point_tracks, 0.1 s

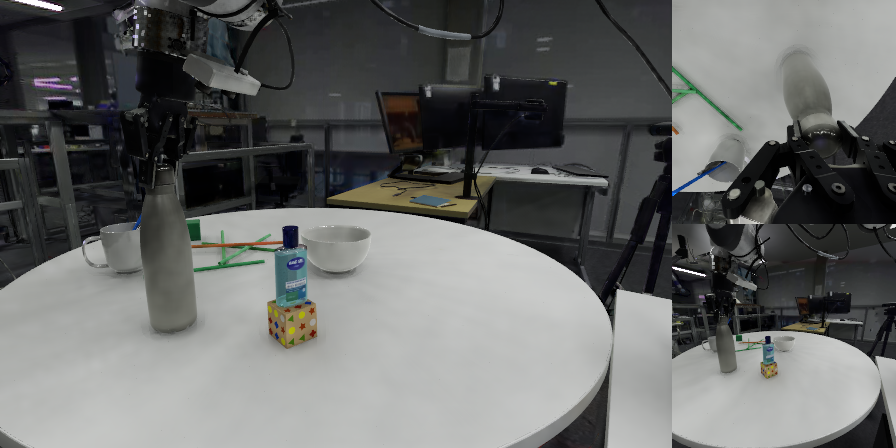R -256 -65 552, -20 94 28, -23 23 -94, 43. Camera 306, 1 -97 -25
0: (165.2, 92.7, 0.518)
1: (172.6, 176.3, 0.582)
2: (143.1, 181.5, 0.522)

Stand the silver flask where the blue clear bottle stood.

0: (166.0, 85.5, 0.517)
1: (165.0, 171.4, 0.562)
2: (154.0, 173.1, 0.539)
